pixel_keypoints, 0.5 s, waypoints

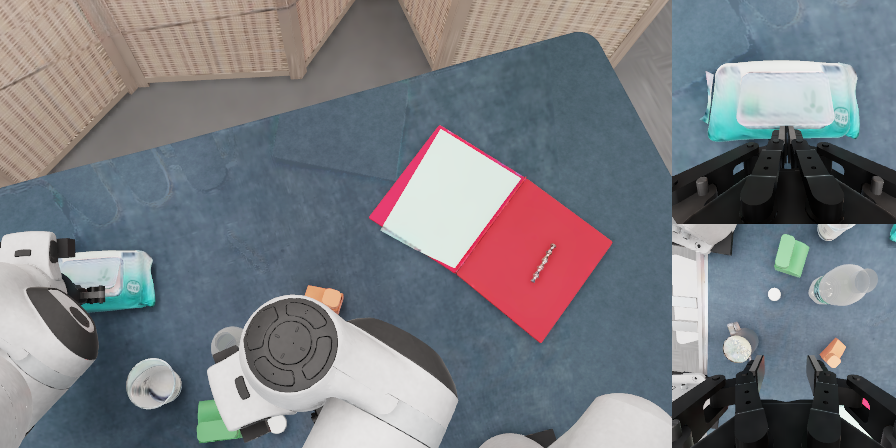R -35 189 756, -1 31 95, -40 -87 28, 42. L -404 115 976, -1 10 99, 100 -7 2, 1. Camera 1050, 0 -31 -95

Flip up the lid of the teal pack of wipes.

R466715501482766501461690502 L207565479248569482238569482
